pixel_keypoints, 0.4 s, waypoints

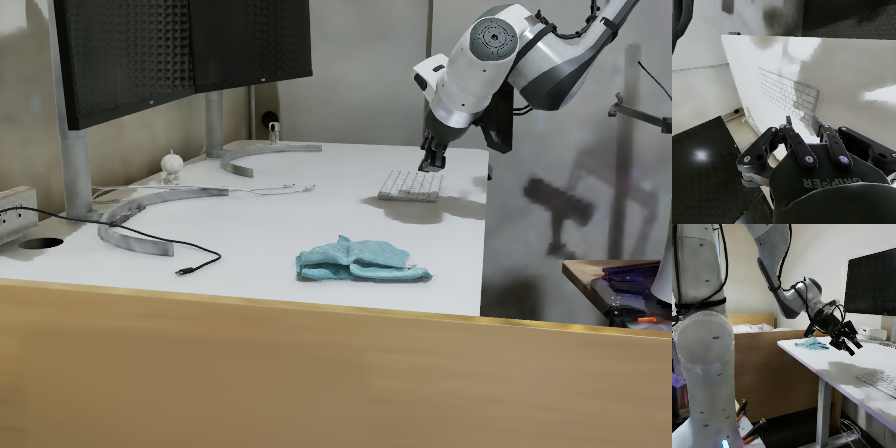R 166 -124 1352, -17 40 90, -13 90 -43, 40. Camera 315, 1 -97 -25

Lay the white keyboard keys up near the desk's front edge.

R610350501594379502591424501
